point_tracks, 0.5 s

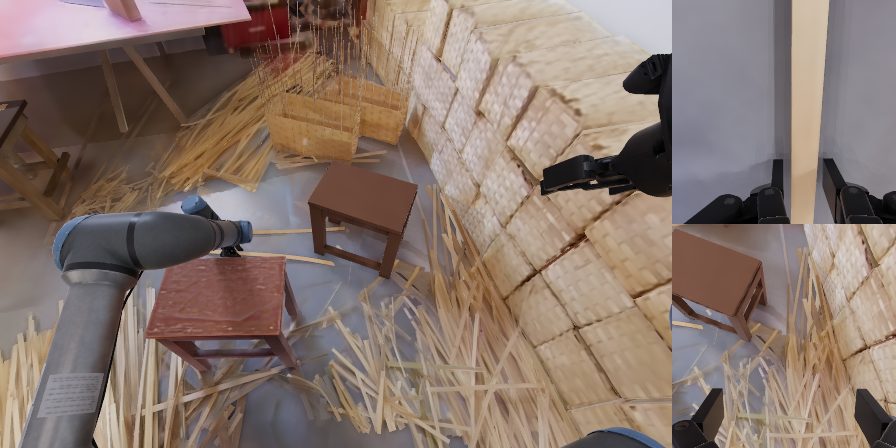R 337 -50 444, 2 12 99, 100 0 -2, 88. L -394 116 1278, 26 59 77, 8 -80 59, 28. Camera 1118, 0 -59 -81
0: (660.9, 161.2, 0.325)
1: (536.9, 188.7, 0.445)
2: (614.7, 188.4, 0.442)
10: (223.0, 236.0, 1.186)
11: (240.2, 247.6, 1.292)
12: (237.1, 257.7, 1.263)

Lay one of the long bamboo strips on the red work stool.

10: (222.9, 235.6, 1.185)
11: (239.2, 250.0, 1.283)
12: (237.9, 254.4, 1.271)
